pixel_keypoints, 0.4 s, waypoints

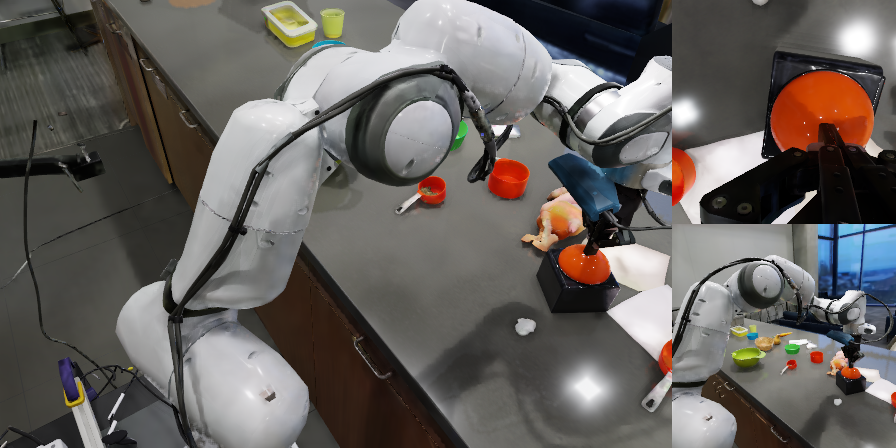R 453 44 905, -1 73 68, -15 -67 73, 0. Camera 786, 0 -72 -69

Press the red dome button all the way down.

R777463507755545507750533507
